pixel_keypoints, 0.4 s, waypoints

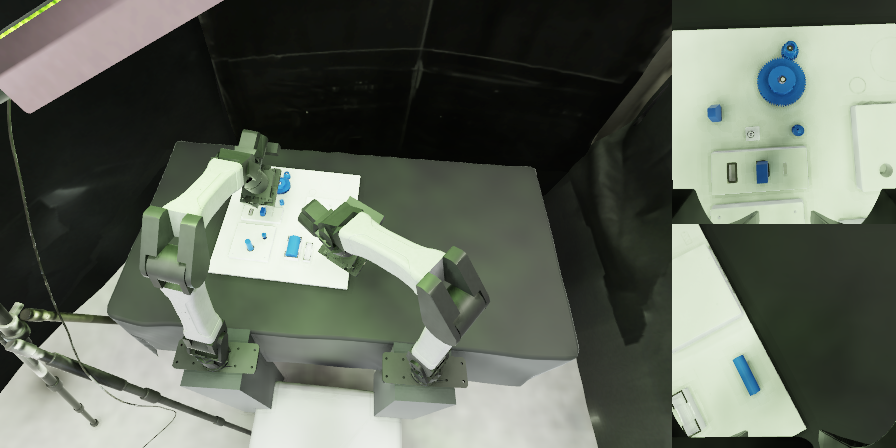R 20 99 923, 23 16 96, 81 51 -28, 60. L -195 -47 1008, 10 14 99, 98 14 -12, 42. Camera 932, 1 -52 -86

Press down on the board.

R486561527487551525514580521 L399484452428497458402493458
